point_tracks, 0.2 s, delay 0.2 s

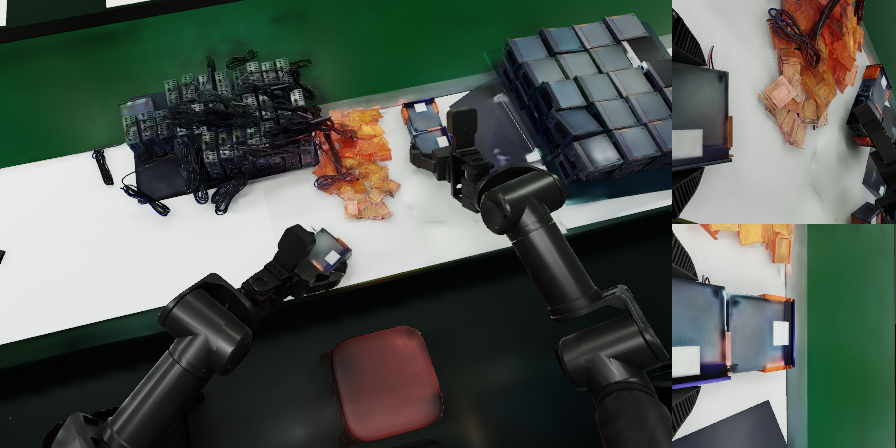R 216 -181 1014, -19 -47 86, 97 -22 9, 81. L -15 53 916, 53 -31 79, 74 62 -26, 81. Camera 885, 0 -38 -92
0: (453.4, 162.3, 0.911)
1: (410.2, 148.4, 1.010)
2: (452.7, 139.4, 1.019)
10: (293.3, 272.9, 0.821)
11: (347.1, 265.5, 0.903)
12: (310.7, 234.4, 0.929)

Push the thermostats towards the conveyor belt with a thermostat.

0: (453.9, 158.5, 0.900)
1: (407.4, 145.3, 0.998)
2: (456.1, 134.9, 1.008)
10: (292.8, 271.6, 0.811)
11: (350.3, 266.4, 0.890)
12: (308.6, 230.7, 0.920)
